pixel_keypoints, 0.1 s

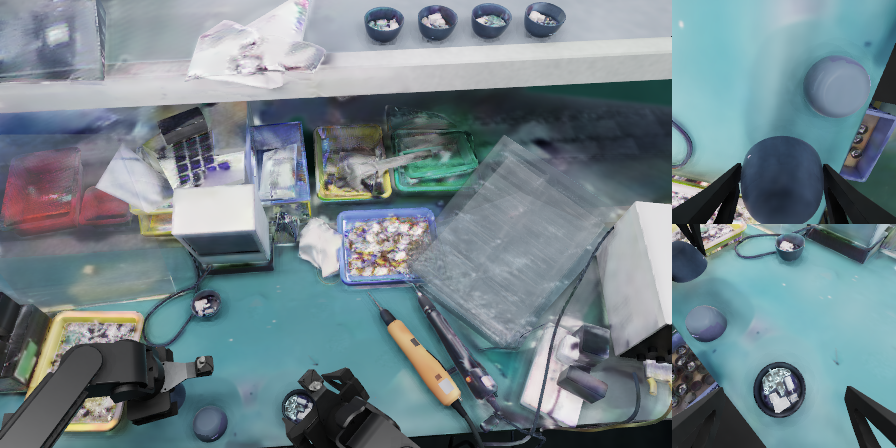R -46 294 811, -59 -6 81, 66 -60 44, 92. L -290 292 838, 6 51 86, 25 82 -51, 60. Camera 940, 0 -54 -84

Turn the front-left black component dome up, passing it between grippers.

R512816494445813497493731496 L314734533336790530334733523
